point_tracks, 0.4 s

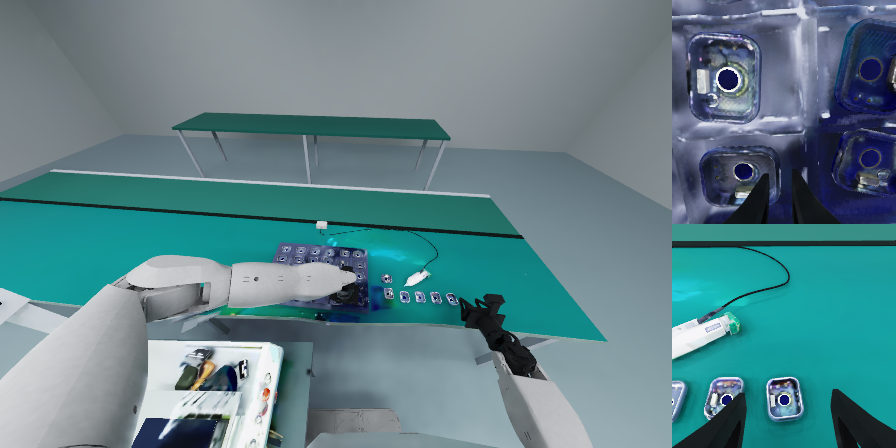R 483 281 681, 10 -35 93, 99 7 -8, 50. L 34 300 761, 4 58 81, 99 10 -12, 13. Base. Camera 785, 0 -72 -70
0: (491.6, 330.6, 0.569)
1: (459.2, 300.5, 0.684)
2: (479.6, 302.4, 0.678)
10: (344.5, 289.3, 0.663)
11: (348.6, 298.9, 0.759)
12: (340.4, 297.6, 0.763)
base: (0.000, 0.000, 0.000)

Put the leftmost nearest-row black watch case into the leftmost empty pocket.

0: (491.7, 330.6, 0.569)
1: (459.1, 300.4, 0.683)
2: (479.8, 302.5, 0.678)
10: (343.4, 289.5, 0.672)
11: (347.6, 298.8, 0.768)
12: (339.4, 297.5, 0.772)
